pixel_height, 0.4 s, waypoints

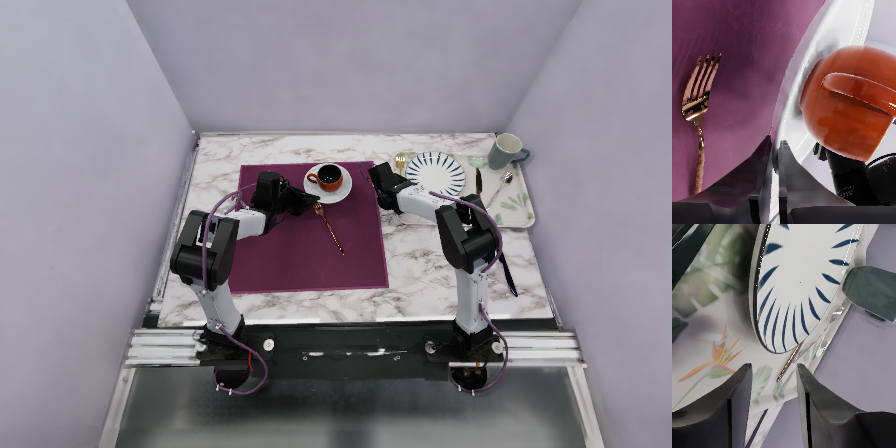R 264 882 612, 51 59 63, 34 -81 48, 30. L -69 864 586, 54 50 68, 30 -87 39, 5. Camera 947, 0 87 49, 100 0 0

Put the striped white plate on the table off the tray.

R418189076507501500501 L314198083500500500495
